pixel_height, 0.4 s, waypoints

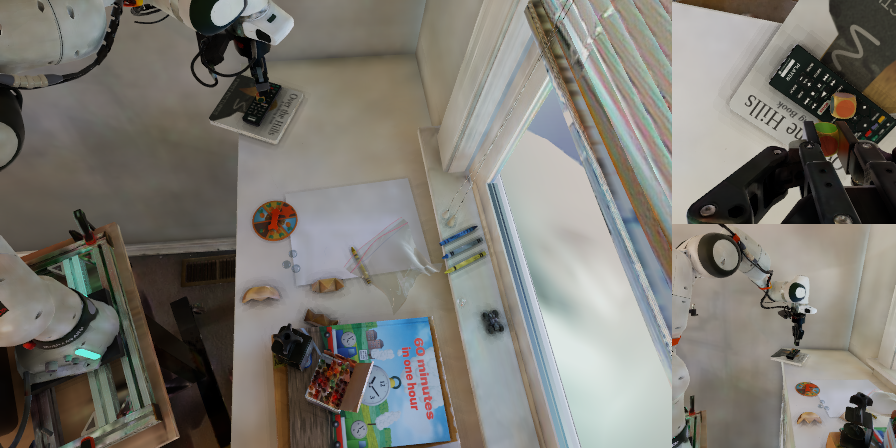R -161 751 728, 1 100 -1, -25 1 97, 19. Camera 850, 1 89 46, 100 -1 0

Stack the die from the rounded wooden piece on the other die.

R264082093500502501481
